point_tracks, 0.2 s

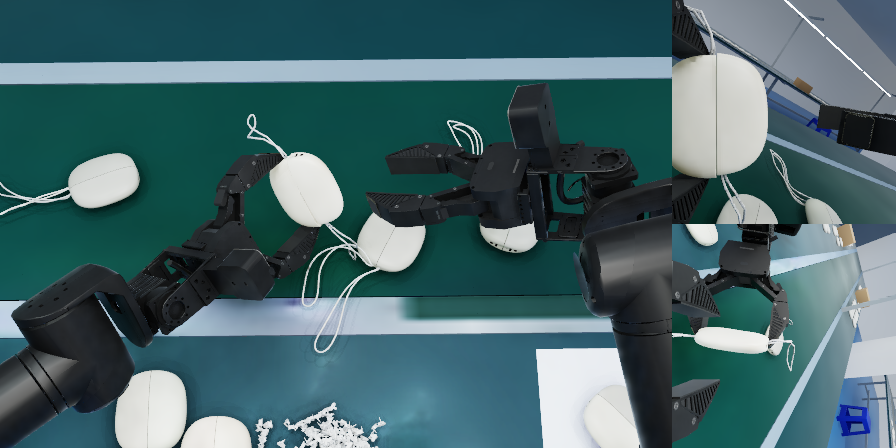R 58 -49 792, -85 -5 52, 40 -70 59, 60. L -45 -51 869, 58 -61 54, 39 79 47, 101. Camera 861, 0 -50 -87
0: (482.0, 184.7, 0.730)
1: (372.0, 206.1, 0.769)
2: (396.1, 160.9, 0.816)
10: (241.7, 242.4, 0.804)
11: (320.6, 221.7, 0.898)
12: (281.7, 145.6, 0.841)

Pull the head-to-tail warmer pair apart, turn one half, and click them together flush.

0: (480.2, 184.3, 0.732)
1: (370.8, 205.2, 0.772)
2: (395.0, 160.4, 0.818)
10: (246.5, 237.7, 0.805)
11: (320.9, 202.4, 0.884)
12: (296.5, 152.9, 0.842)
